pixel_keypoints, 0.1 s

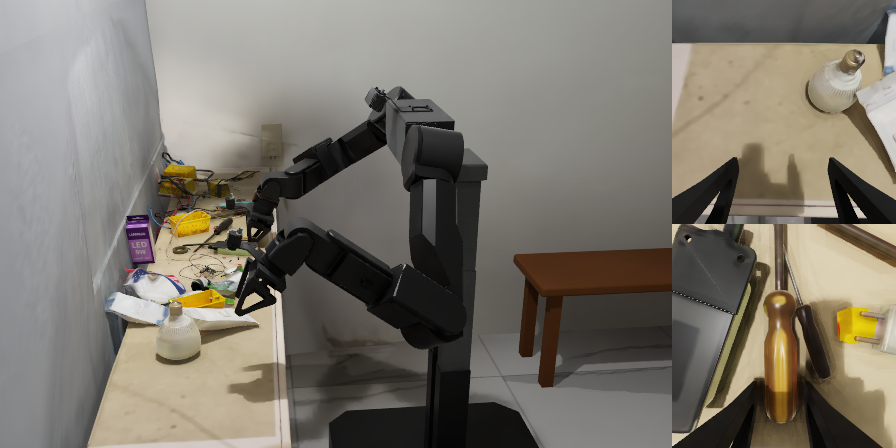R -235 46 2129, -35 90 28, -16 -35 92, 35. L -179 146 1447, -67 72 18, -11 -34 93, 70. Base. Camera 787, 0 -94 -34

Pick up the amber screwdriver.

R430466499417527507416523491 L447548500406599502406632498
